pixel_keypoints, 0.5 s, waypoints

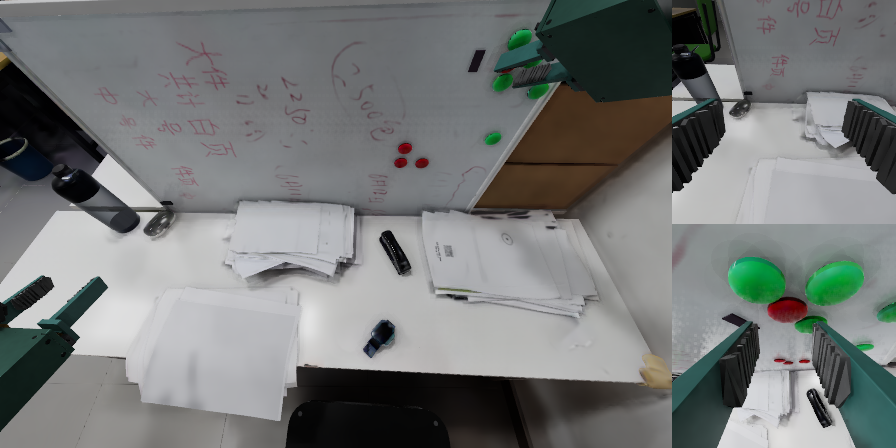R 260 -223 372, -33 -29 90, 86 30 41, 37. L -390 93 374, 7 -57 82, 100 0 -9, 80. Camera 634, -4 -53 -85

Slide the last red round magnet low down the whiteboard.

R783226526665253521685282516 L137725500
